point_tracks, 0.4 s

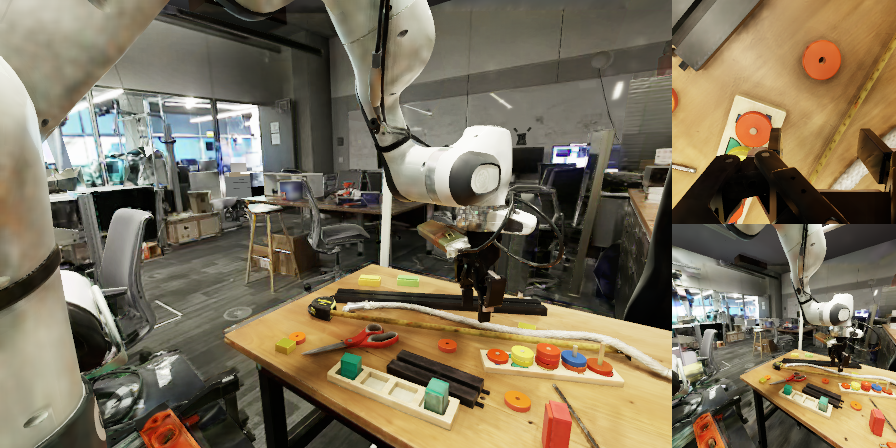R 272 169 650, 2 97 22, -12 -22 97, 55. Camera 395, -3 -98 -21
0: (479.3, 251.9, 0.624)
1: (485.6, 320.1, 0.614)
2: (465.4, 302.0, 0.687)

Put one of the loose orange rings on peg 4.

0: (461.6, 254.0, 0.632)
1: (467.3, 321.5, 0.621)
2: (450.3, 303.8, 0.694)
